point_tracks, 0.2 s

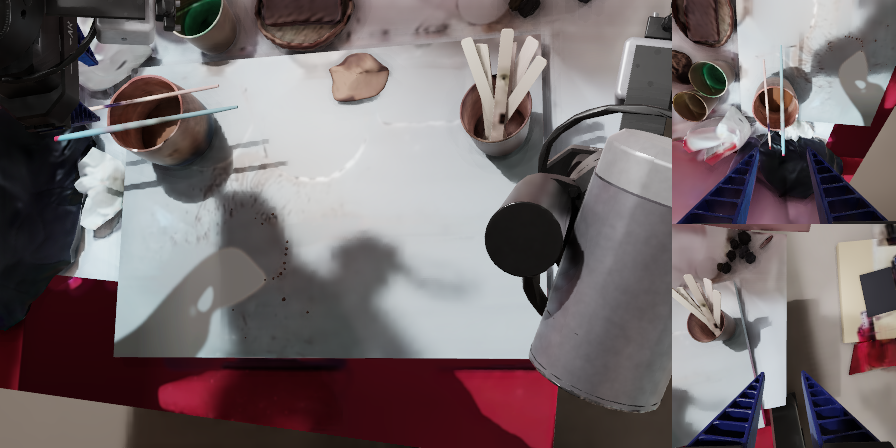R 230 -34 677, 31 -25 92, 95 16 -27, 39. L -213 -118 768, 24 17 96, 9 98 -20, 50. Camera 859, -25 -18 -95
0: (636.8, 218.1, 0.567)
1: (596.3, 173.6, 0.685)
2: (676.6, 185.0, 0.669)
10: (9.2, 36.6, 0.653)
11: (92.6, 126.6, 0.761)
12: (90.1, 50.3, 0.774)

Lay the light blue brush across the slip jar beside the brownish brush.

done
